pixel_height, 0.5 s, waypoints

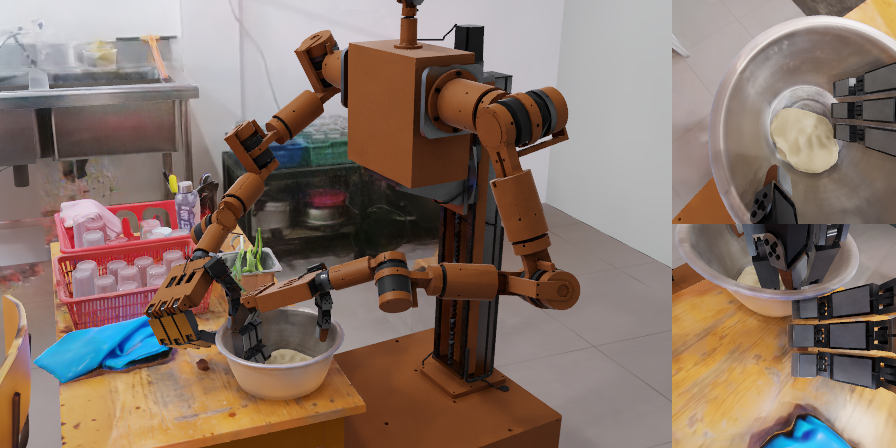R -241 822 1540, 64 75 18, 72 -66 22, 13, tips -140 -58 124, -114 -77 117, -89 -101 115, -69 -127 103. L -70 835 1529, 46 88 -14, -78 32 -53, 97, tips -134 46 138, -191 157 120, -164 185 120, -135 208 109. Base. Camera 913, 0 34 94, 100 0 0

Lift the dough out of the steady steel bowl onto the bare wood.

R226335093500500500499t500500500i500500501m500500500r500500500 L303353057496510498505t500499501i494504494m495505497r497503498 B500500500
